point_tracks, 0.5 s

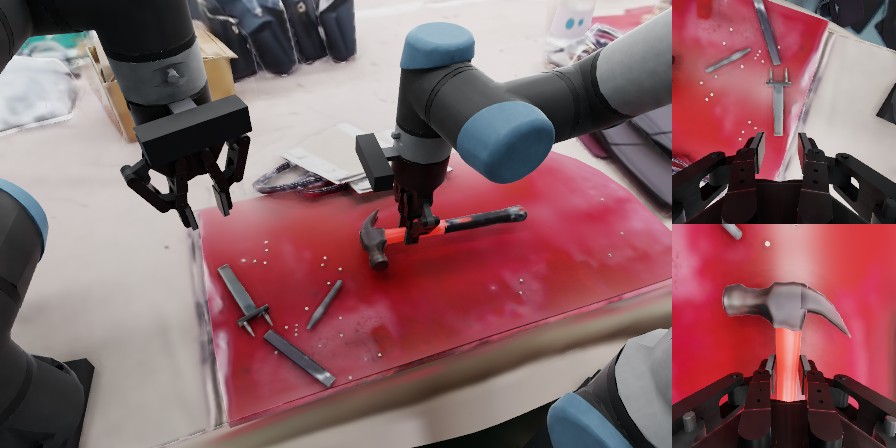R 114 7 672, 1 69 72, -22 -70 68, 21. L -153 -19 503, 2 69 72, -83 42 -38, 32. Camera 534, -2 -69 -72
0: (418.6, 167.9, 0.585)
1: (413.6, 237.8, 0.658)
2: (404.7, 219.2, 0.686)
10: (176.4, 118.8, 0.417)
11: (184.1, 216.9, 0.493)
12: (225.9, 199.1, 0.513)

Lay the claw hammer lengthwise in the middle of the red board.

0: (413.2, 176.9, 0.596)
1: (406.8, 239.9, 0.676)
2: (402.3, 230.8, 0.689)
10: (176.7, 118.8, 0.417)
11: (184.2, 217.0, 0.493)
12: (225.9, 199.2, 0.513)
